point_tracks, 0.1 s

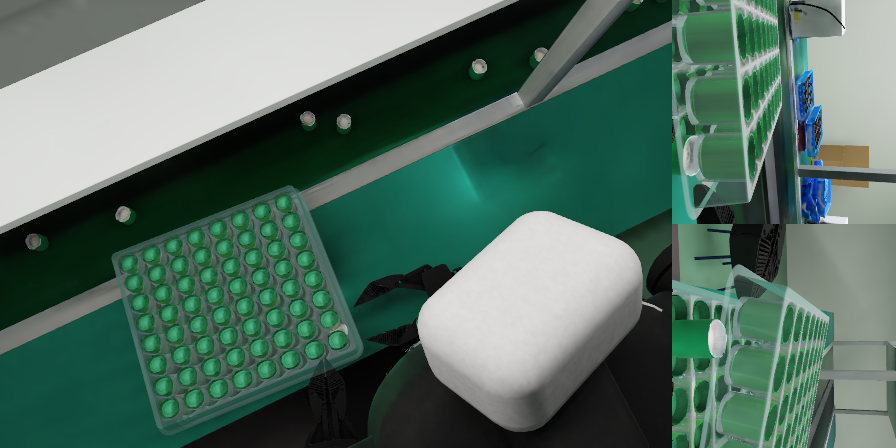R 49 164 987, -92 39 6, -37 -92 15, 55. L -19 229 952, -12 -95 30, 99 -12 2, 0. Camera 1129, 0 -16 -99
0: (431.3, 294.3, 0.979)
1: (373.4, 342.4, 0.981)
2: (356.5, 300.7, 0.992)
10: (333.2, 443.5, 0.917)
11: (330.5, 364.4, 0.953)
12: (318.2, 366.0, 0.952)

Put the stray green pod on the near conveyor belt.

0: (422.1, 299.0, 0.979)
1: (364.1, 346.8, 0.981)
2: (347.5, 305.5, 0.992)
